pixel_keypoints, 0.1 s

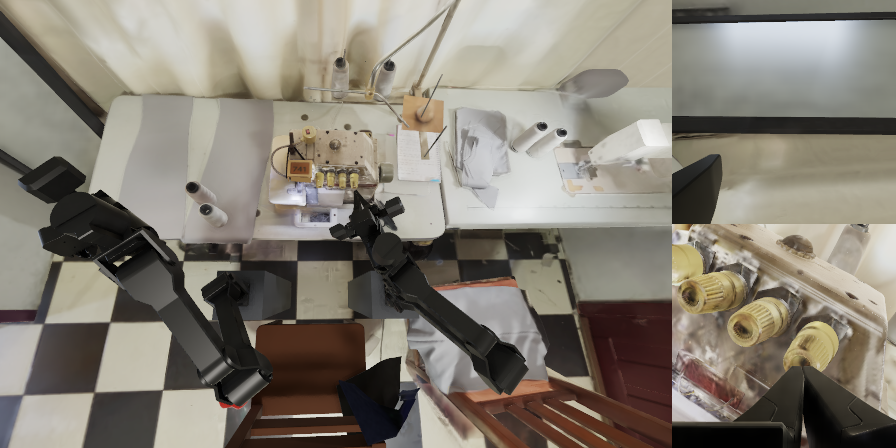R 54 -75 687, -32 -89 34, 88 -41 -26, 0. L -478 -69 471, -84 -50 20, 6 -45 -89, 71. Camera 812, 5 -26 -96

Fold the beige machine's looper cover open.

R538519503517460506524455507 L277493499209419505250462495
